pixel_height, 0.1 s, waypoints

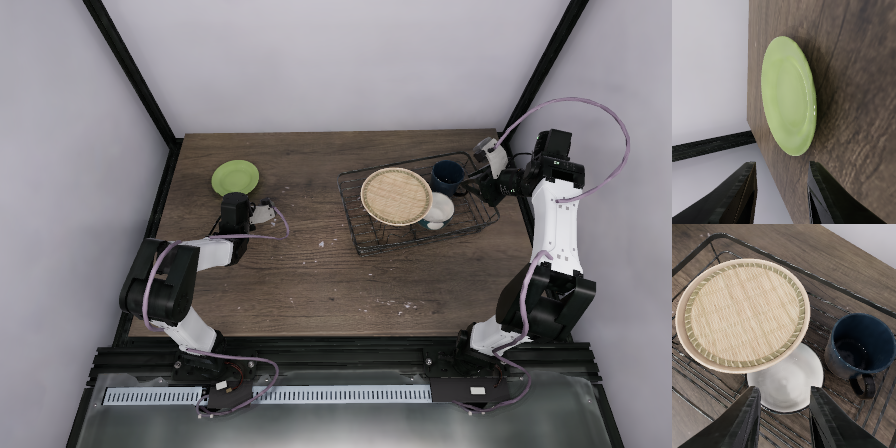R 305 699 532, -53 65 54, 72 0 70, 25. L -286 868 592, -19 47 86, 14 88 -45, 25. Camera 958, -1 86 51, 100 1 0

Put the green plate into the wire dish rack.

R470181259499499500501 L235205075500496504501
